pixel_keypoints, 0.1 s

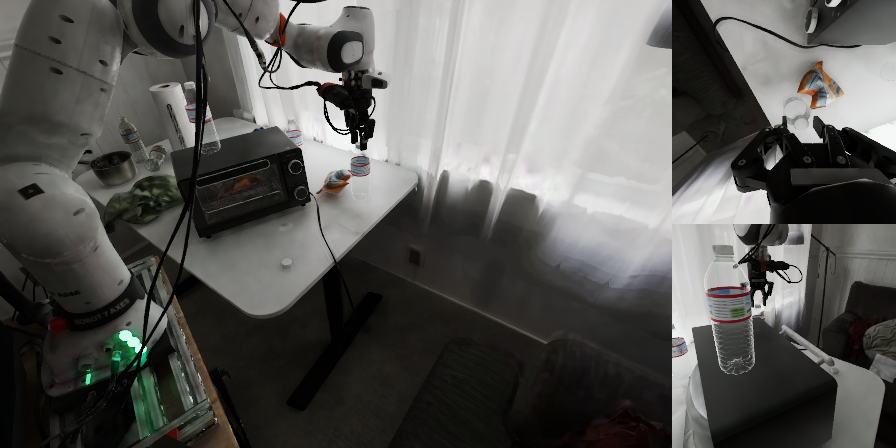R 68 -241 989, 5 79 62, -45 -53 71, 50. Camera 632, -6 -78 -63

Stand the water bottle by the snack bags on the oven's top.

R522324508529390506517376512
